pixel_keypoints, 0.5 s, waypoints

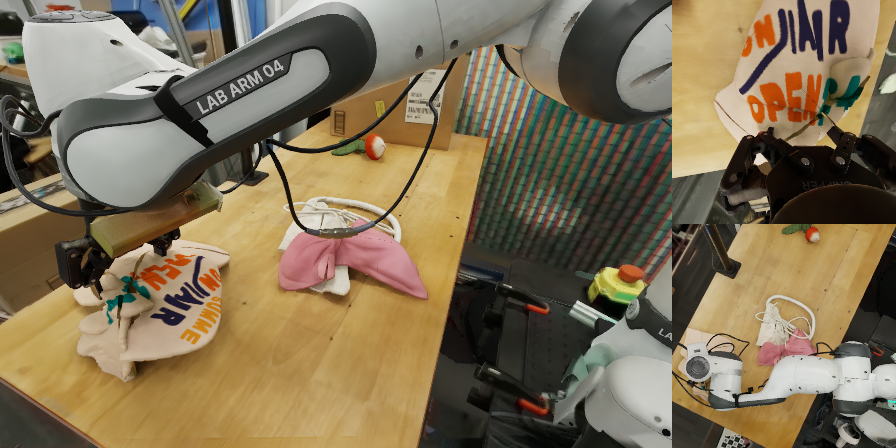R -306 81 498, -21 80 57, -59 36 -72, 84. Camera 406, 2 -82 -57

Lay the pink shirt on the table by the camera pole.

R278430427326520439255567433
